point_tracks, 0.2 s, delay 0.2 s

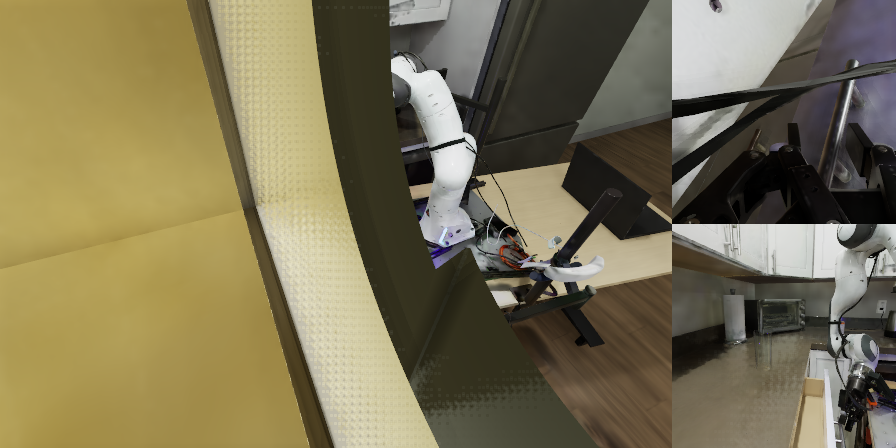R 199 116 1323, -5 98 -17, -41 -18 -89, 39. Camera 1088, 0 -71 -71
0: (386.5, 223.5, 1.343)
1: (387.7, 253.6, 1.349)
2: (383.5, 252.2, 1.296)

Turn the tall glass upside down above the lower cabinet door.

0: (381.0, 200.4, 1.308)
1: (381.8, 231.7, 1.312)
2: (376.5, 228.6, 1.258)
